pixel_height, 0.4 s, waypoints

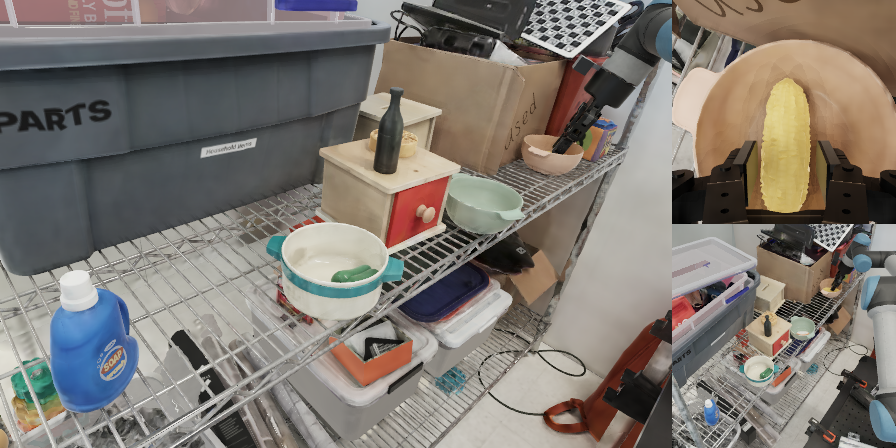R 491 299 871, -34 94 7, 44 9 90, 35. Camera 356, 4 52 86, 100 -8 0

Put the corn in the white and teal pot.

R552155033500500500465
